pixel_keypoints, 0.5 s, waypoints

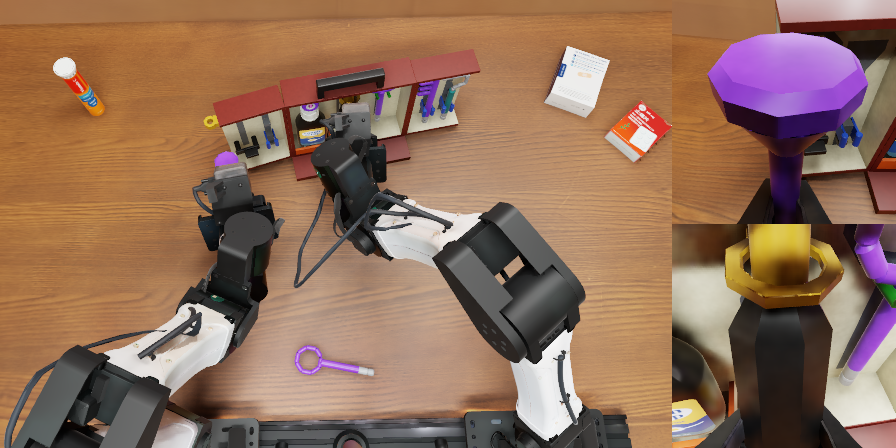R 24 -147 935, -2 -69 72, 100 -6 -3, 32. L -150 -57 849, -19 -74 64, 98 -19 7, 10. Camera 919, 0 -32 -95

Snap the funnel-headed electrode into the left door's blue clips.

R519446541510360514521359515 L407536501407441500393446501
